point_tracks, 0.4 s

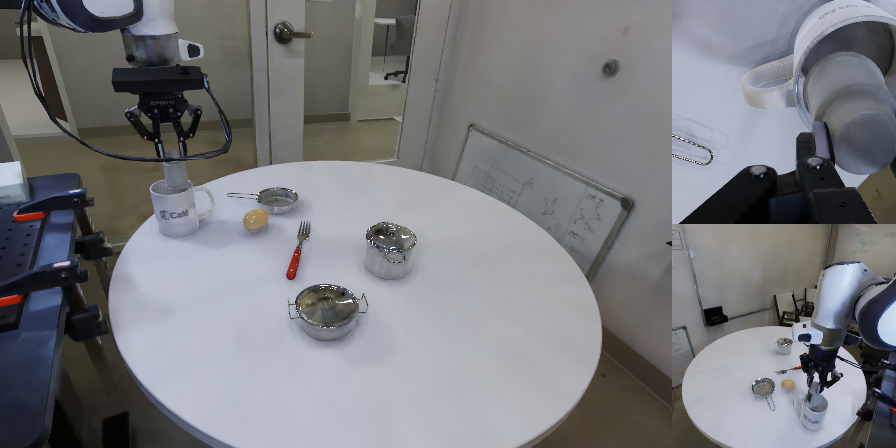R -318 -137 777, -4 85 53, -96 12 -27, 31. Camera 464, 5 -85 -52
0: (161.0, 90.5, 0.713)
1: (186.5, 152.7, 0.783)
2: (158.5, 154.6, 0.770)

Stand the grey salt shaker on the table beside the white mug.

0: (151.6, 77.7, 0.695)
1: (169.2, 143.4, 0.760)
2: (157.9, 144.0, 0.754)
